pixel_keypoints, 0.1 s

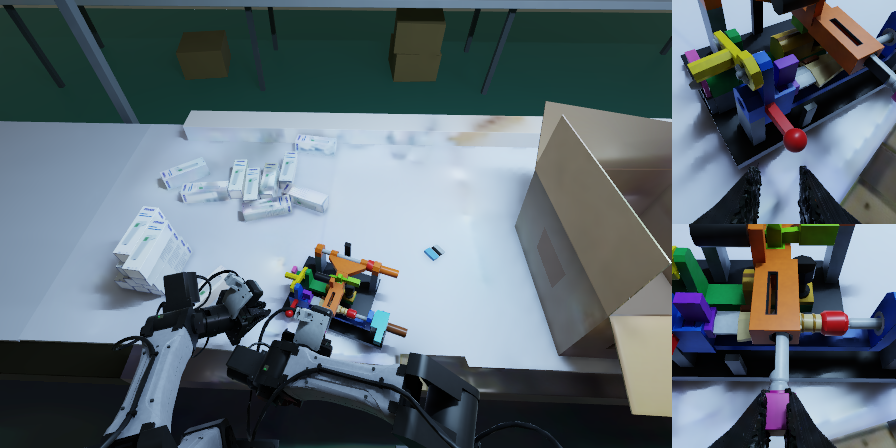R -37 233 749, 29 -23 93, 93 28 -23, 9. L -164 193 773, 69 0 72, 59 58 -56, 22. Camera 872, -1 -62 -78

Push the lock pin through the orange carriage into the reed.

R462706502480653500488658503 L377644500433640498422616503
